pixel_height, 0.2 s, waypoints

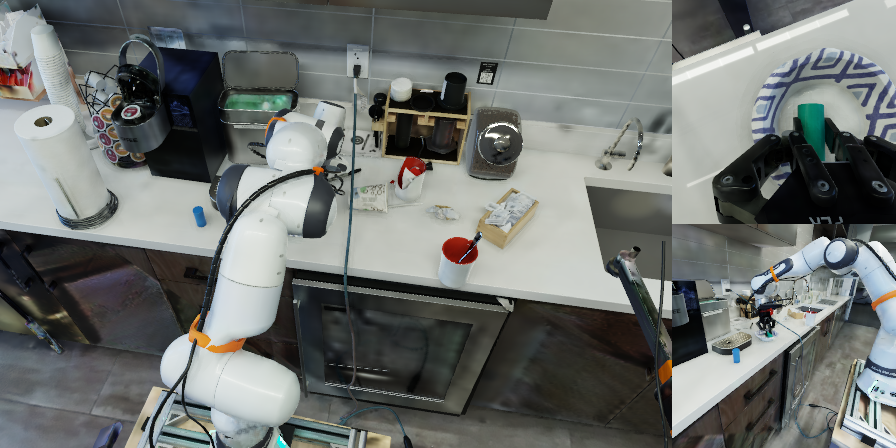R -95 1088 983, -24 90 -37, -84 0 55, 28. Camera 1112, 0 75 66, 100 0 0

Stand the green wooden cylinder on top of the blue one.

R304214049501500500473
